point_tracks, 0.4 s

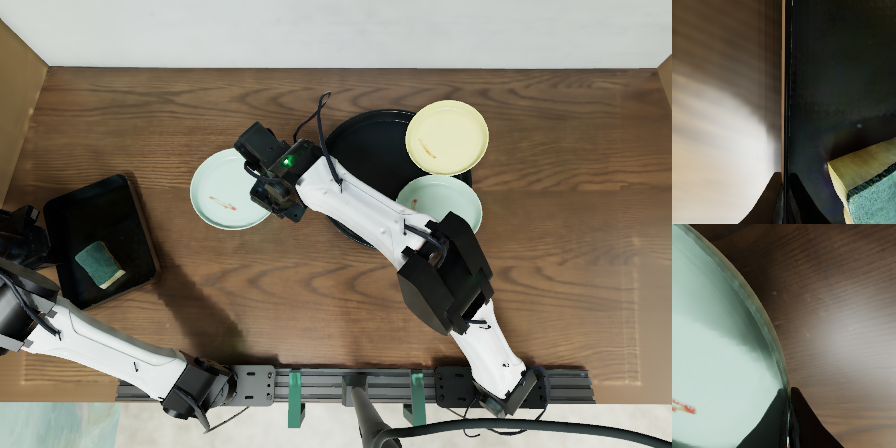R -123 -38 745, -31 19 93, 84 51 18, 3. L -580 74 765, 17 27 95, 89 -46 -2, 3. Camera 787, 0 -32 -95
0: (286.3, 188.7, 0.633)
1: (270.5, 202.2, 0.743)
2: (280.3, 208.0, 0.747)
10: (-3.4, 247.3, 0.651)
11: (61.4, 257.1, 0.765)
12: (51.9, 262.1, 0.765)

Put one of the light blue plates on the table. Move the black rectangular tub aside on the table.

0: (249.8, 206.8, 0.616)
1: (241.6, 219.4, 0.728)
2: (250.8, 224.1, 0.731)
10: (1.4, 250.8, 0.659)
11: (71.2, 255.6, 0.771)
12: (53.1, 265.9, 0.774)
